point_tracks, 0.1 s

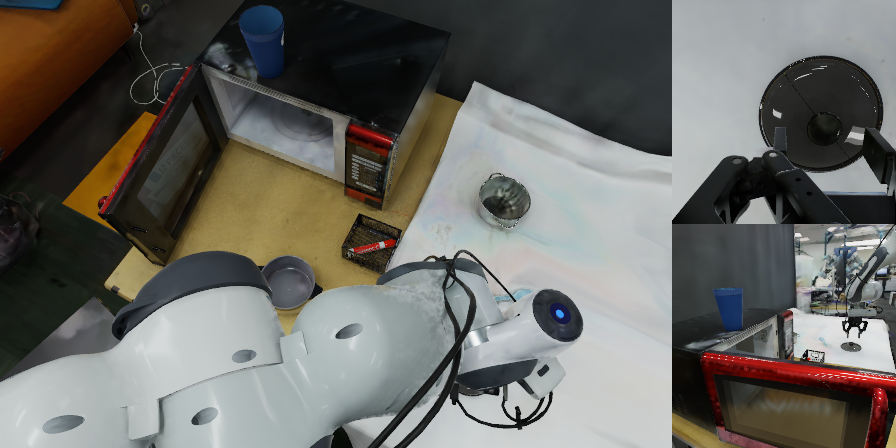R 274 272 848, -2 46 89, 16 -88 45, 60. Camera 955, 0 -45 -89
0: (496.5, 350.0, 0.741)
1: (474.6, 383.1, 0.830)
2: (475.3, 341.8, 0.866)

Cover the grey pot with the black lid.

0: (491.8, 353.5, 0.776)
1: (472.6, 384.6, 0.866)
2: (473.5, 344.4, 0.901)
